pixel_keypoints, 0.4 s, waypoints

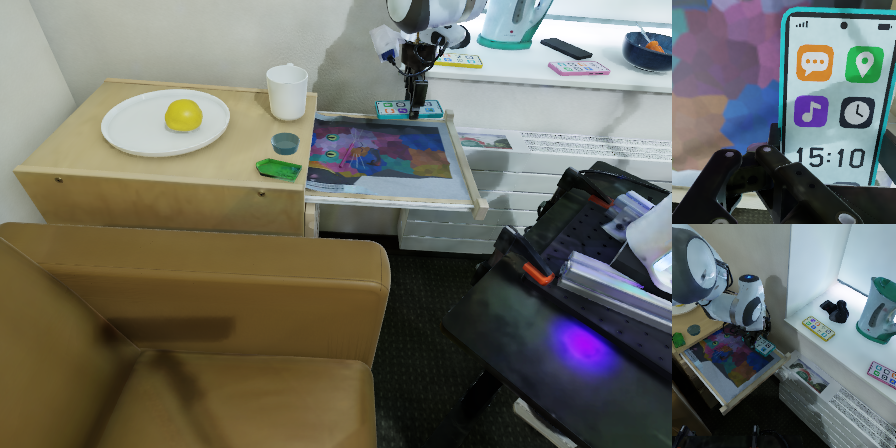R 182 -278 934, 1 71 71, -1 -71 71, 73. Camera 490, 6 -69 -72

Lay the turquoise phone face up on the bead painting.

R572274520566354535565337503
